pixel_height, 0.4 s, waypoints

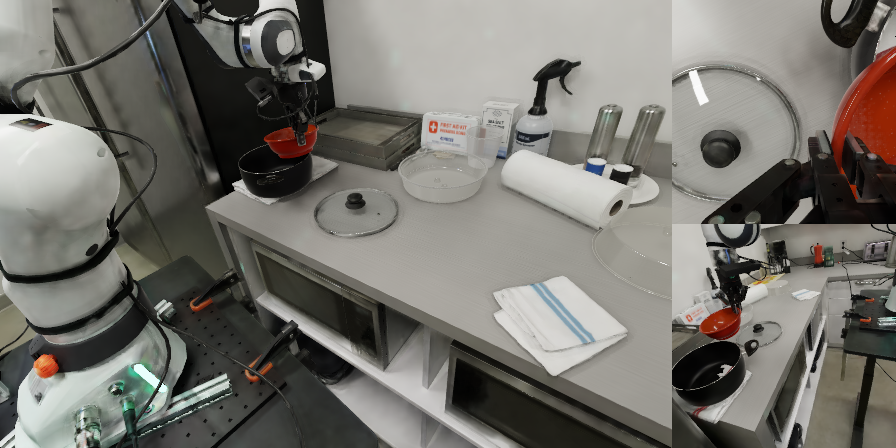R -143 349 936, -3 100 8, -43 -9 90, 10. Camera 562, -7 56 82, 99 12 0

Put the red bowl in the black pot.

R276130217500501501490
